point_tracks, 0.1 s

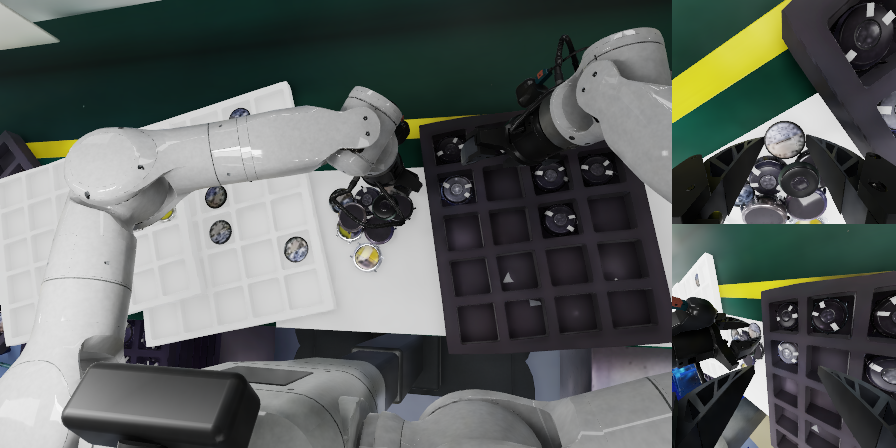R 240 -92 738, -30 19 93, 95 1 30, 75. L 101 -79 875, 27 17 95, 82 48 -31, 62. Camera 865, -27 -16 -95
0: (542.6, 137.4, 0.626)
1: (462.0, 163.9, 0.724)
2: (513.9, 166.7, 0.753)
10: (378.6, 162.9, 0.762)
11: (409.1, 191.7, 0.863)
12: (371.7, 171.7, 0.888)

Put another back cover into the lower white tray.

0: (542.7, 137.3, 0.626)
1: (462.0, 163.8, 0.724)
2: (514.1, 166.7, 0.753)
10: (378.6, 163.1, 0.762)
11: (403.0, 188.6, 0.867)
12: (377.6, 174.9, 0.884)
